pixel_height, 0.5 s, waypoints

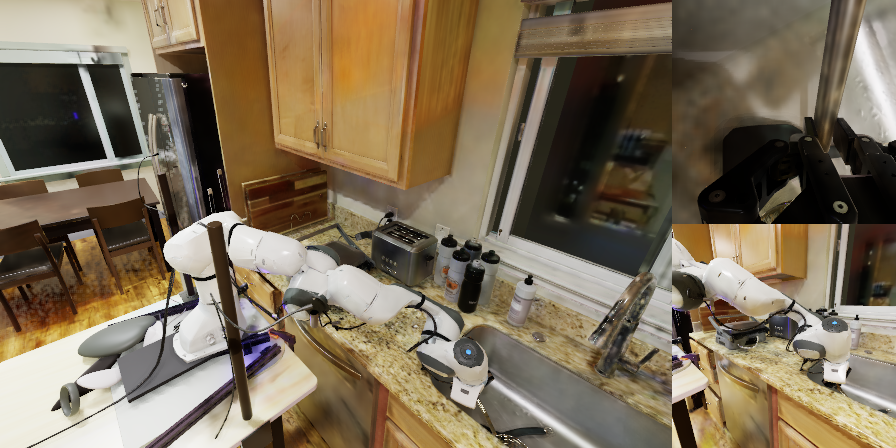R 441 919 669, 34 88 35, 91 -40 13, 18. Camera 1089, 0 44 90, 100 0 0

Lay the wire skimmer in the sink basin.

R472390167500499500483
